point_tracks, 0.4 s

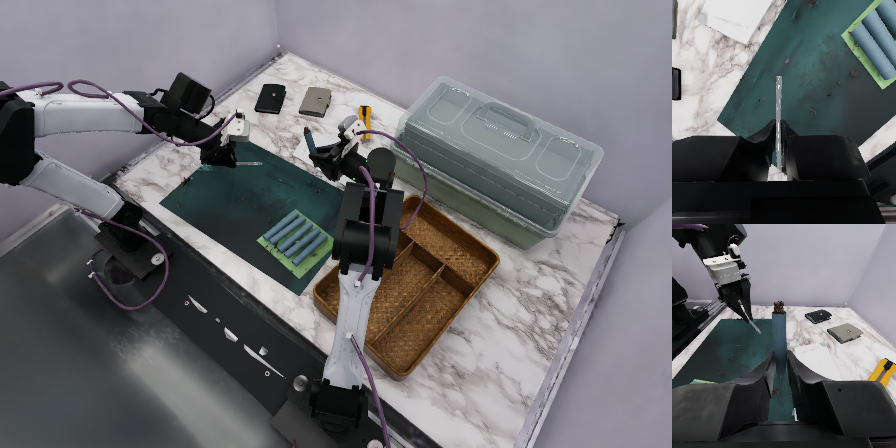R -47 -168 914, -81 -55 21, 59 -70 40, 17. L -257 -160 970, 65 27 71, 7 91 -41, 6. Camera 831, 0 -52 -85
0: (357.9, 179.4, 0.889)
1: (311.3, 157.5, 0.906)
2: (321.0, 147.5, 0.921)
10: (189.2, 139.7, 0.885)
11: (233.0, 164.5, 0.965)
12: (233.5, 155.7, 0.976)

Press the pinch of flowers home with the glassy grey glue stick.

0: (357.9, 179.4, 0.889)
1: (312.3, 156.5, 0.907)
2: (320.0, 148.5, 0.920)
10: (189.6, 117.8, 0.818)
11: (228.8, 147.4, 0.916)
12: (231.1, 139.6, 0.920)
